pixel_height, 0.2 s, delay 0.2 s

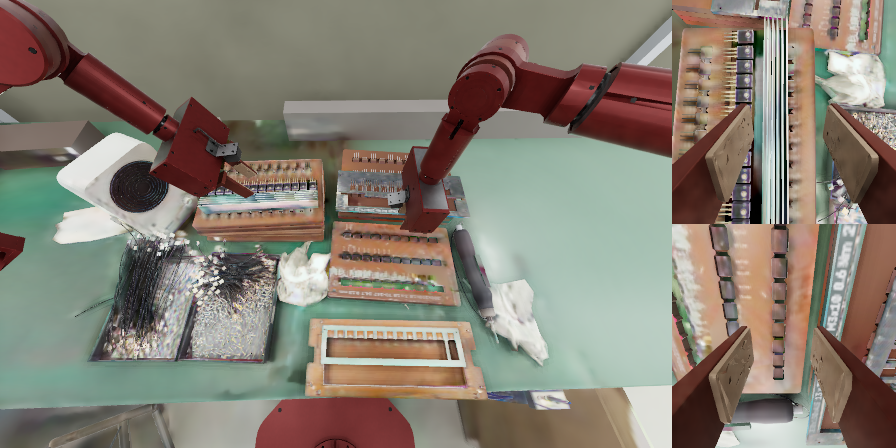R 158 439 260, -2 100 1, 4 -1 100, 34. L -176 357 293, 50 87 3, 6 0 -100, 42. Base. Head 0 61. Camera 547, 0 87 49, 100 -1 0

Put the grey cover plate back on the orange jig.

R405207091498502499498 L246182190500500500501 B500500500 E500500
